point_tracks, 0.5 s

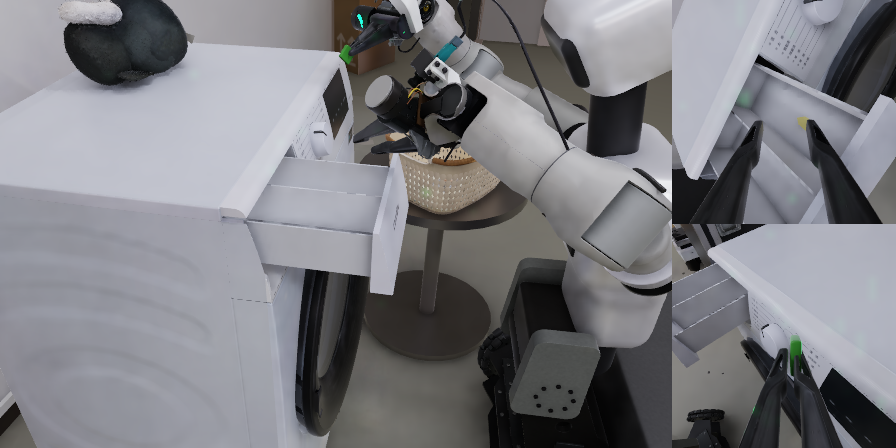R 24 -281 901, -73 61 -32, -62 -38 69, 6. L 46 -105 716, -67 14 73, 73 30 61, 32. Camera 1190, 0 -83 -56
0: (403.2, 10.8, 0.939)
1: (356.5, 48.6, 0.892)
2: (346.2, 46.0, 0.909)
10: (449.1, 114.0, 0.628)
11: (385.9, 148.8, 0.732)
12: (357.4, 133.0, 0.700)

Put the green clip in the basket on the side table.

0: (446.4, -8.5, 1.034)
1: (388.8, 25.1, 1.040)
2: (385.2, 19.7, 1.053)
10: (449.1, 113.9, 0.628)
11: (385.9, 148.8, 0.732)
12: (357.4, 133.0, 0.700)
